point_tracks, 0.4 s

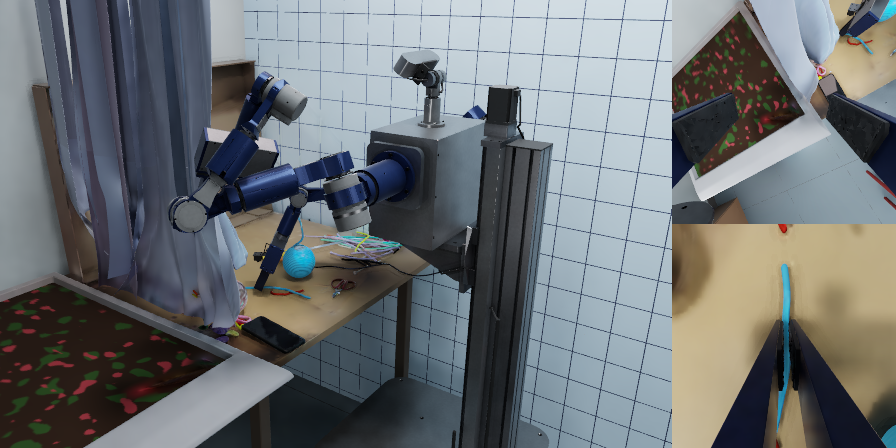R -233 186 1922, -41 85 33, 6 -34 94, 4. L -254 -49 1376, -38 70 60, 90 11 43, 86. Camera 853, 0 -94 -34
0: (274.6, 252.3, 1.882)
1: (258.9, 286.8, 1.910)
2: (260.3, 283.4, 1.933)
10: (235.2, 159.4, 1.304)
11: (243.0, 204.4, 1.399)
12: (195.6, 198.2, 1.354)

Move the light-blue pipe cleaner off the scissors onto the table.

0: (275.3, 248.2, 1.878)
1: (259.1, 284.1, 1.898)
2: (261.6, 278.3, 1.938)
